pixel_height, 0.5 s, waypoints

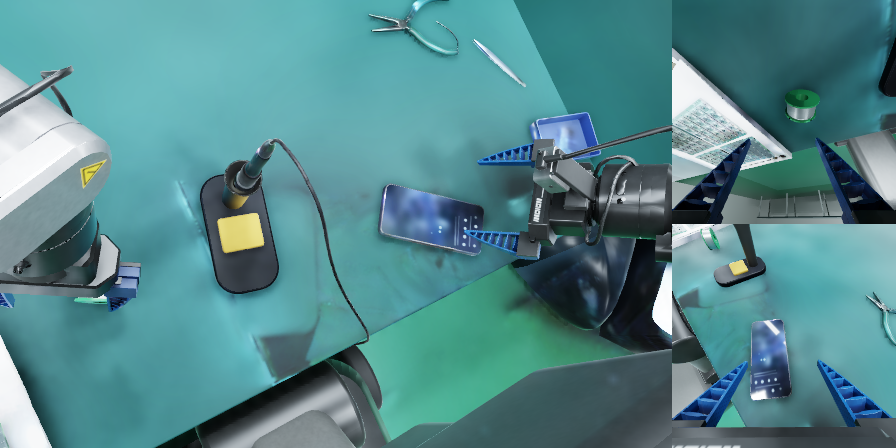R 410 649 190, -63 76 16, 24 -1 97, 101. L -102 632 35, -2 96 -29, 100 1 -3, 91. Camera 726, 29 94 20, 96 -29 0

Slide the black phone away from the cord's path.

R453214048498491495500 L101283071474500501499
